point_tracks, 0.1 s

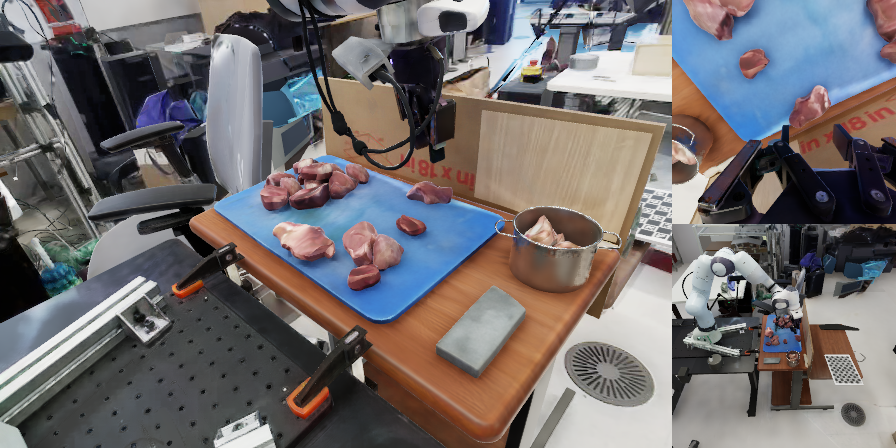R 143 -116 618, 23 77 59, -27 -53 80, 52. Camera 358, -11 -84 -54
0: (420.4, 71.2, 0.546)
1: (439.8, 158.3, 0.589)
2: (418.4, 140.4, 0.646)

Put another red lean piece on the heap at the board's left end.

0: (421.9, 76.4, 0.555)
1: (441.1, 161.0, 0.601)
2: (419.2, 142.2, 0.657)
